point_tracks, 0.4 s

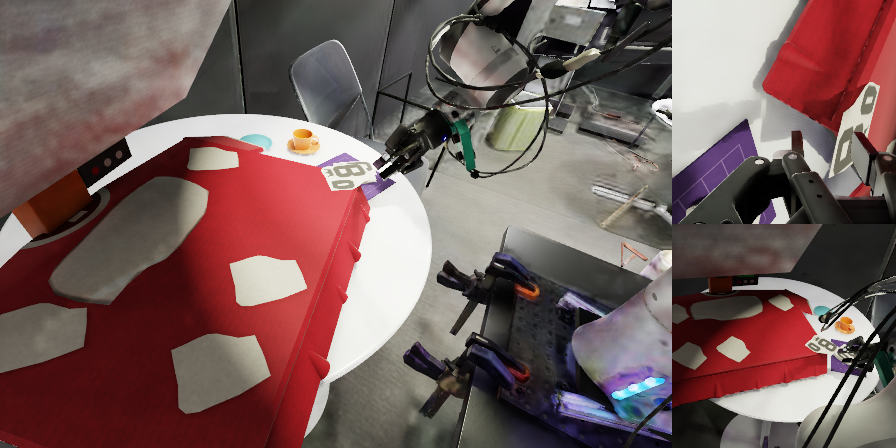R 104 -123 755, -79 61 11, -42 -41 -81, 37. Camera 526, 10 -72 -69
0: (425.5, 135.9, 0.741)
1: (386.0, 176.2, 0.778)
2: (378.1, 162.6, 0.731)

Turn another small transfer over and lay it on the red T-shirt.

0: (420.6, 139.6, 0.740)
1: (377.6, 176.2, 0.770)
2: (370.0, 159.2, 0.727)
